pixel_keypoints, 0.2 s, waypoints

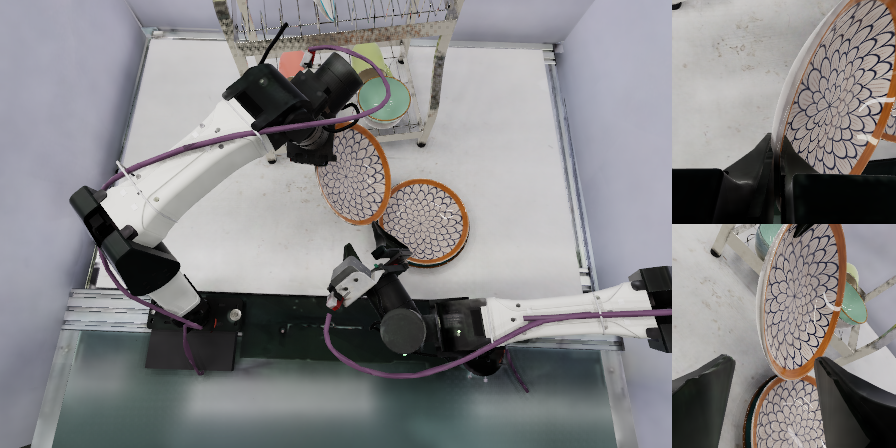R 45 26 635, -49 -79 37, 68 -61 -40, 61. L -32 -121 663, 11 -11 99, 99 10 -10, 4. Camera 827, 0 -30 -95

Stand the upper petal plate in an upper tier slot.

R564608506512541512545497506 L469389472491394474481394475
